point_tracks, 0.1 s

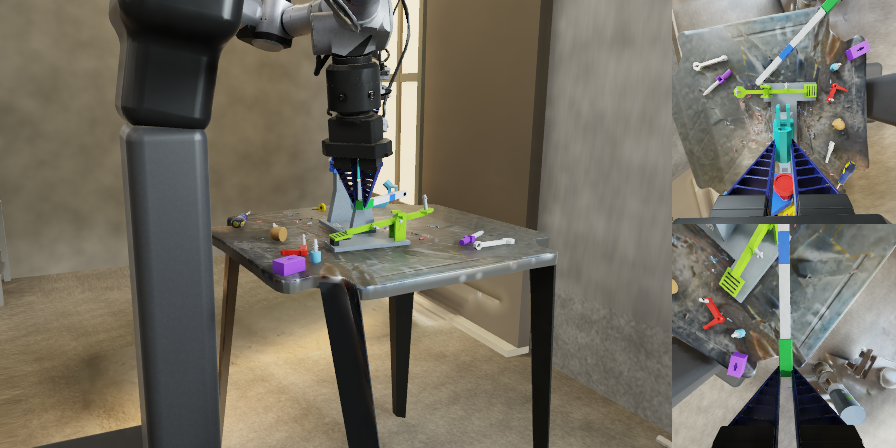R 43 -39 1065, 9 92 39, 90 9 -43, 16. L 58 -186 1305, 9 100 -2, -94 8 -34, 21. Camera 325, 0 -98 -22
0: (355.5, 134.3, 1.019)
1: (351.3, 200.6, 1.073)
2: (370.1, 202.2, 1.057)
10: (358.1, 81.4, 1.308)
11: (354.4, 137.3, 1.298)
12: (372.1, 136.8, 1.312)

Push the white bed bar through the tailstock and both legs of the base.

0: (369.9, 125.7, 1.013)
1: (367.0, 193.2, 1.064)
2: (378.2, 193.7, 1.058)
10: (358.0, 81.4, 1.308)
11: (359.0, 137.2, 1.301)
12: (367.6, 136.9, 1.308)
